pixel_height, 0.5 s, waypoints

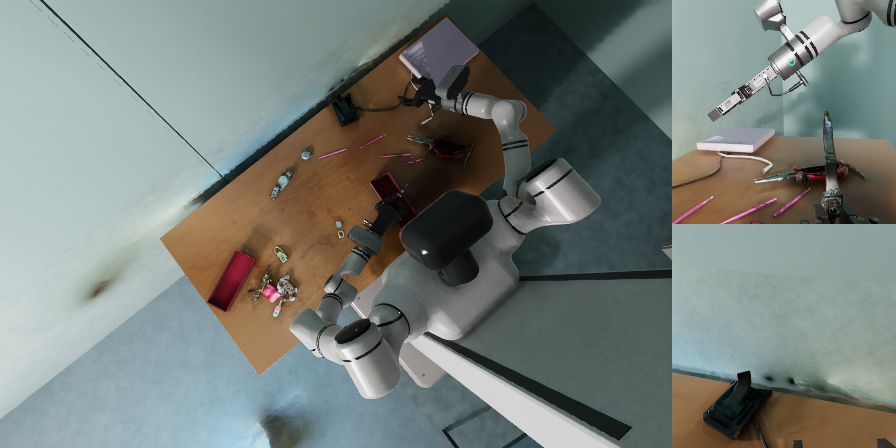R 221 1083 579, -65 58 49, 59 -3 81, 64. L 186 1142 261, 55 11 82, 83 0 -56, 16. Camera 1213, 0 99 16, 100 0 0

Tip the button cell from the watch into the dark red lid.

L394203088463499526496
